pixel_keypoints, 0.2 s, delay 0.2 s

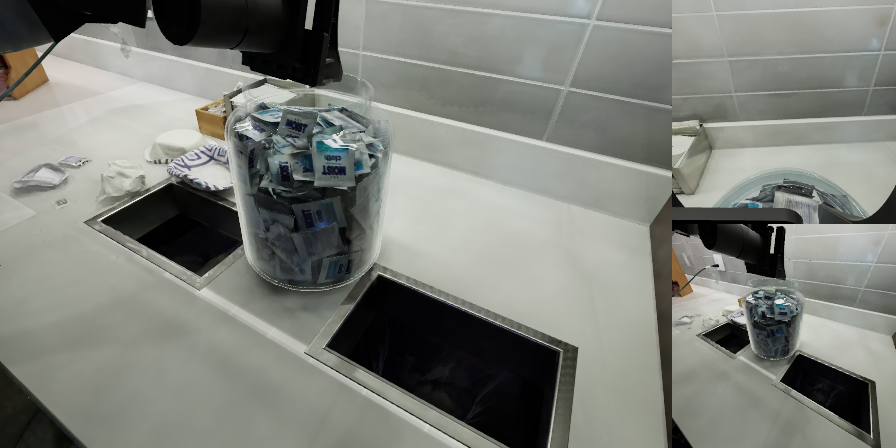R -26 -187 451, 53 -31 79, 83 39 -41, 60. Camera 406, 2 -78 -62

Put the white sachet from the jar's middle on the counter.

R421261538462256531518268520
